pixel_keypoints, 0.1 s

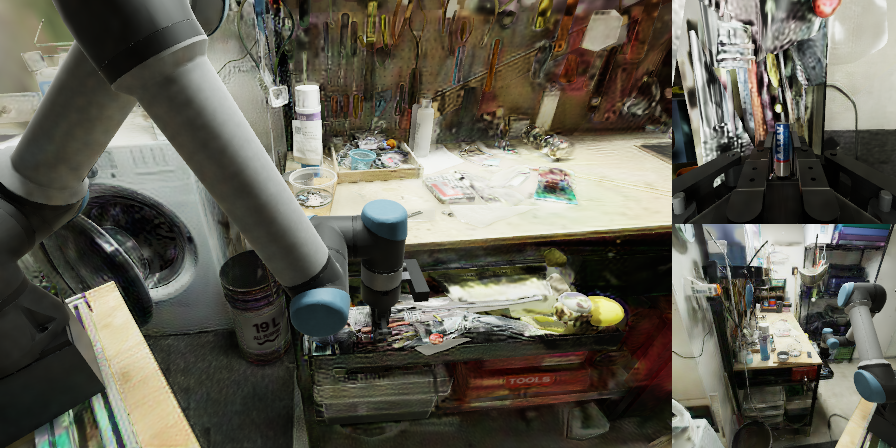R 88 229 685, 3 84 54, 7 54 -84, 13. Camera 414, -2 -84 -54

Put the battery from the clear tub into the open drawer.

R542604506539660497541671514
